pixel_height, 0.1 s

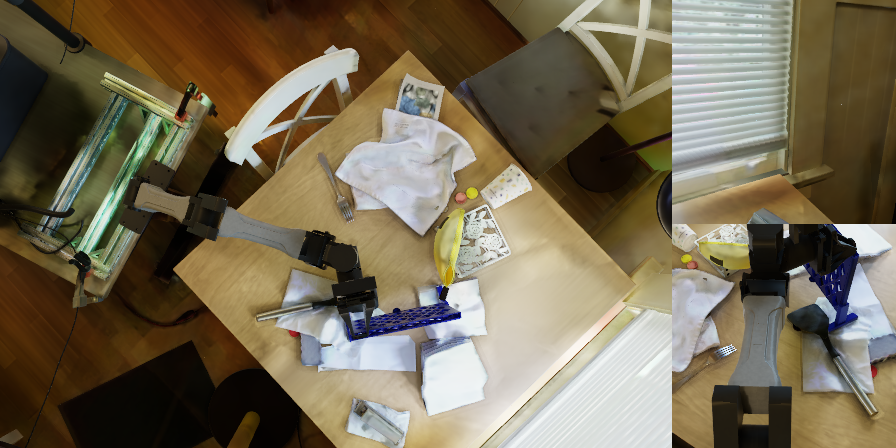R 50 1207 -184, 20 -4 -98, -98 -3 -20, 28. Camera 1462, 0 100 5, 100 0 0

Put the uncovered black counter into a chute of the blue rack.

R360332252499500498494
